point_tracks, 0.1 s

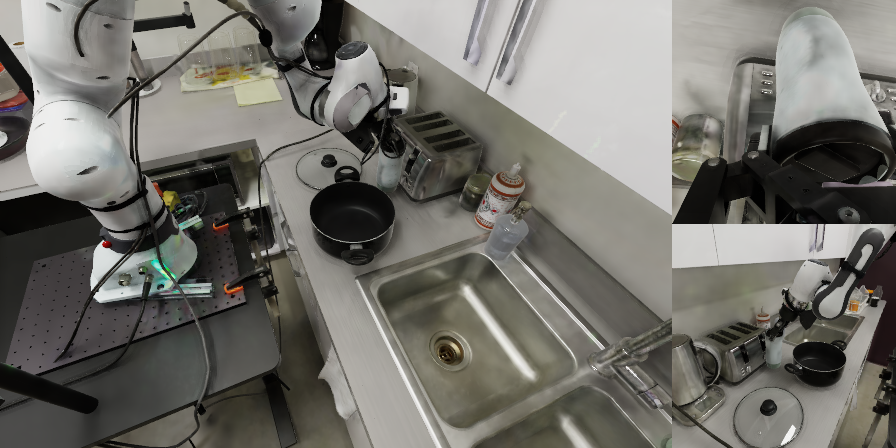R 163 -221 920, 38 41 83, -52 -64 56, 80. Camera 733, 0 -66 -75
0: (380.4, 121.4, 0.821)
1: (401.9, 158.0, 0.892)
2: (380.9, 140.8, 0.948)

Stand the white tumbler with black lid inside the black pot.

0: (380.6, 88.6, 0.741)
1: (399.0, 128.7, 0.823)
2: (385.1, 118.5, 0.857)
